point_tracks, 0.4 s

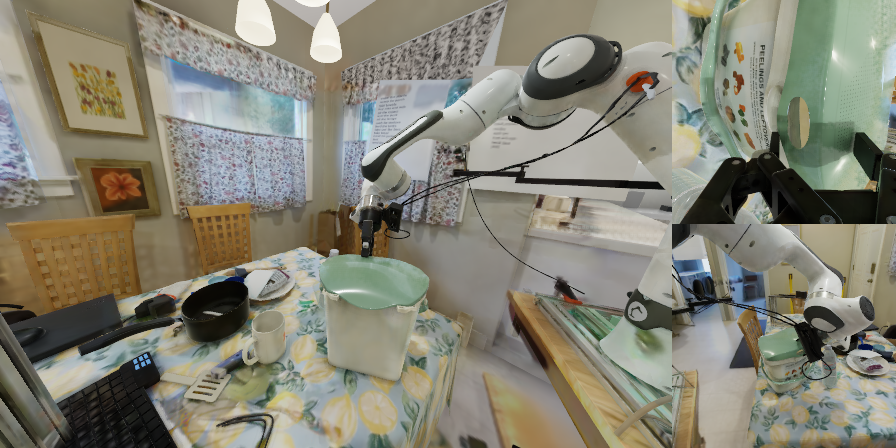R 87 106 578, -19 83 -52, -18 -55 -81, 67. Camera 483, 3 -96 -27
0: (369.8, 226.0, 0.640)
1: (366.4, 265.6, 0.613)
2: (364.8, 253.8, 0.542)

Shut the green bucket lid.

0: (368.2, 229.2, 0.655)
1: (363.5, 267.8, 0.624)
2: (362.2, 255.5, 0.555)
